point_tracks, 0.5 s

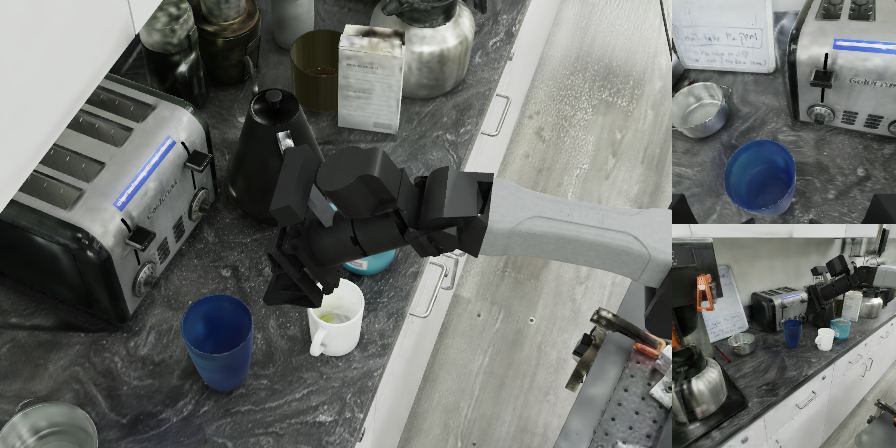R -68 71 1071, -84 25 47, 16 -72 67, 42. Camera 1072, 1 -60 -80
0: (366.7, 260.8, 1.014)
1: (271.9, 305.8, 1.050)
2: (282.8, 265.0, 1.092)

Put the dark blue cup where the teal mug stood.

0: (366.1, 261.9, 1.018)
1: (272.8, 307.6, 1.056)
2: (283.9, 266.9, 1.097)
